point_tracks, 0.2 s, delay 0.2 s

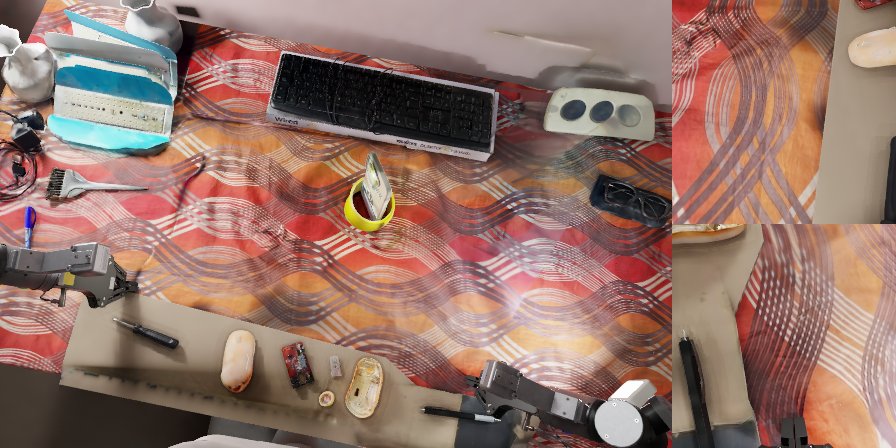R 241 278 813, -55 4 84, 41 -86 31, 0. L -365 112 825, 53 26 80, 0 95 -31, 0. Camera 850, 7 -32 -95
0: (534.2, 400.1, 0.713)
1: (470.8, 386.9, 0.810)
2: (474.4, 376.0, 0.816)
10: (64.8, 274.8, 0.728)
11: (131.4, 292.1, 0.822)
12: (133.0, 281.0, 0.828)

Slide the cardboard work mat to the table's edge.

0: (533.8, 408.3, 0.710)
1: (470.2, 393.7, 0.807)
2: (473.9, 382.7, 0.813)
10: (61.4, 284.3, 0.724)
11: (128.5, 301.3, 0.817)
12: (130.2, 290.1, 0.823)
